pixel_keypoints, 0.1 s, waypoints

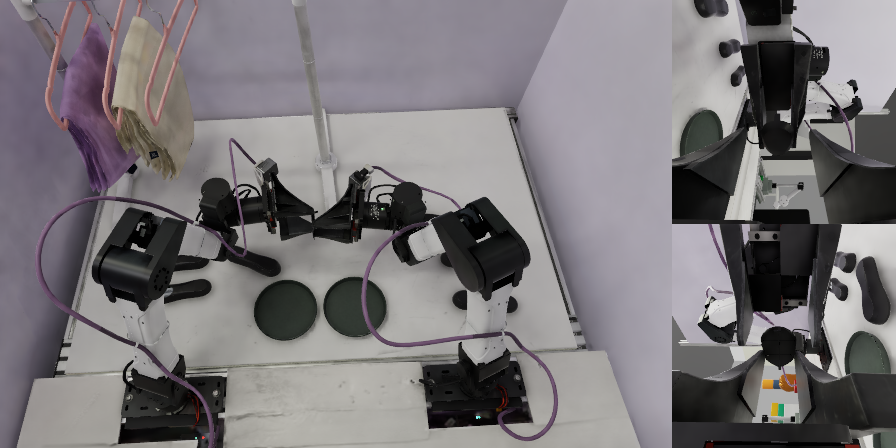R -35 4 921, -100 -8 4, 0 50 87, 32. L -58 -14 931, 99 -14 6, -2 -49 -87, 70. Camera 967, -1 -50 -86

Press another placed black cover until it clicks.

R540511500483495505484510495 L416502500472480520473498482
